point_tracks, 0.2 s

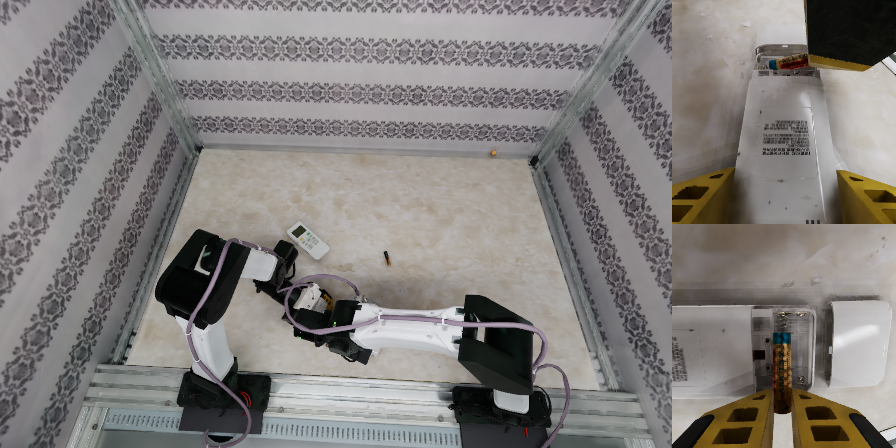R 39 278 817, 11 38 92, 90 35 -26, 9. L -31 236 868, 76 60 25, -44 76 -48, 53. Camera 872, -1 -53 -85
0: (348.6, 338.7, 0.707)
1: (347.1, 340.1, 0.821)
2: (358.4, 345.5, 0.813)
10: (285.2, 292.5, 0.838)
11: (316.9, 332.4, 0.850)
12: (330.3, 306.2, 0.885)

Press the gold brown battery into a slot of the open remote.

0: (348.5, 337.8, 0.710)
1: (348.9, 340.1, 0.823)
2: (356.6, 343.9, 0.818)
10: (284.4, 292.5, 0.839)
11: (317.4, 329.2, 0.857)
12: (327.7, 308.3, 0.886)
